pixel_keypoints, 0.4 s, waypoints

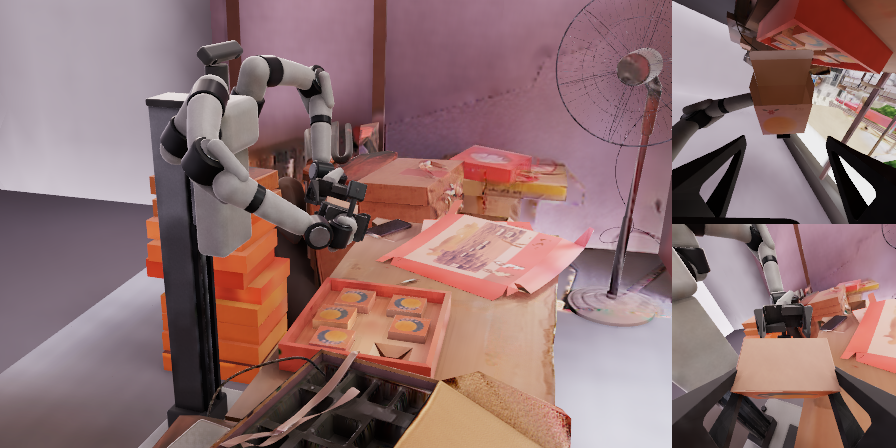R 9 -26 1813, -11 -31 94, 94 28 20, 79. L -7 -49 1924, 11 43 -89, 94 24 23, 88. Camera 824, 0 -94 -34

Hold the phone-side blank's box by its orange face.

R506507489485467487518489488 L481452505506481505467458501
